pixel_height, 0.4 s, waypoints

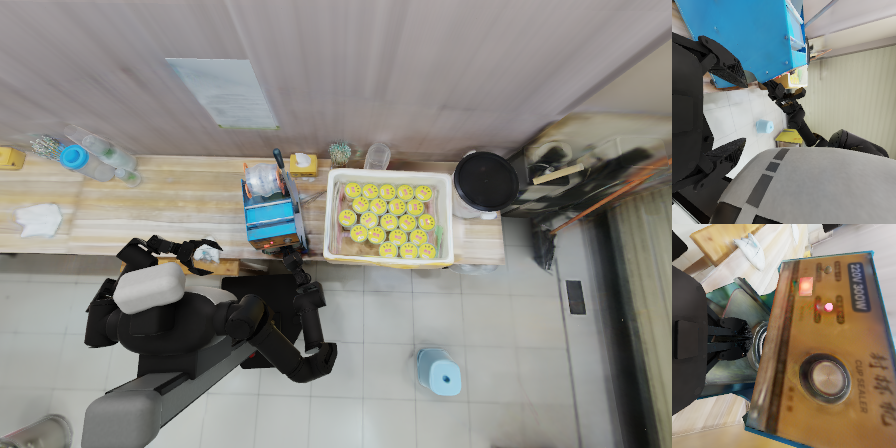R -271 1277 215, -47 34 82, 87 0 50, 0. L -503 1142 91, 90 31 -30, -32 0 -95, 92. Camera 1456, -1 98 22, 100 1 0

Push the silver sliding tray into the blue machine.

R282238180501500500501 L220262314500500500499
